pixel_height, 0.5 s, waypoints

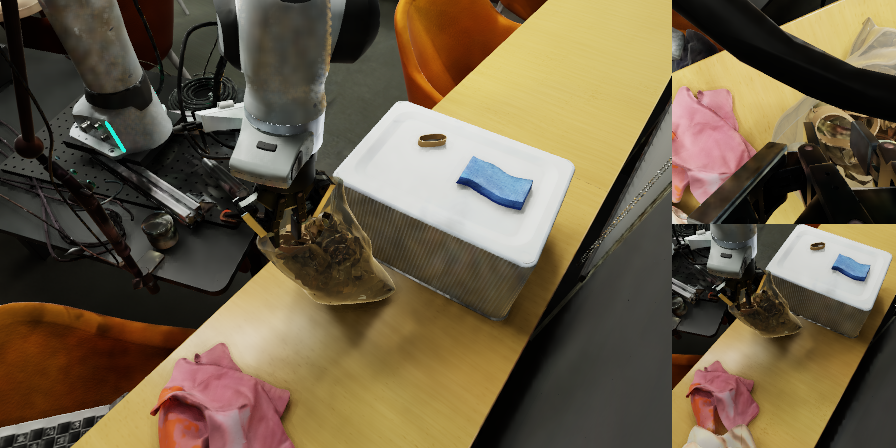R -74 490 363, -9 99 -8, 85 12 51, 31. Camera 683, 0 79 62, 100 0 0

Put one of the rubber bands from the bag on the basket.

R286242182500499500501
